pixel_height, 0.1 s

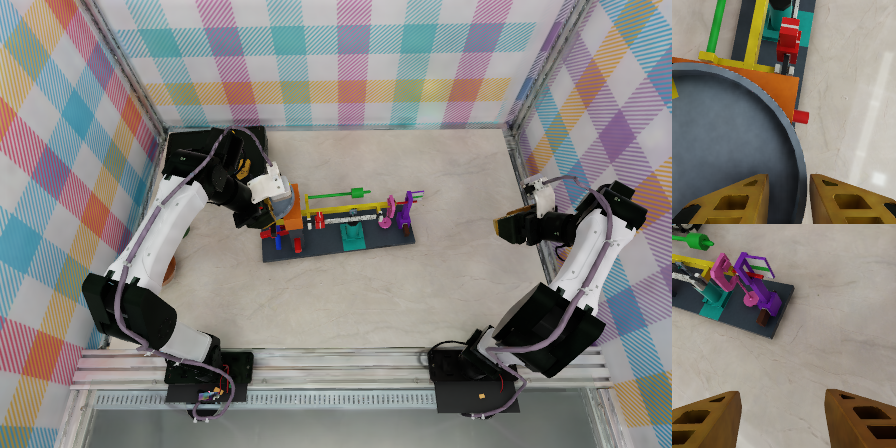R 353 719 422, -54 64 54, 82 26 51, 43. L -156 731 447, 47 87 15, 31 0 -95, 20. Camera 960, -1 87 50, 100 1 0

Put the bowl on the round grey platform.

R505220240500500500501 L261212255501499499505
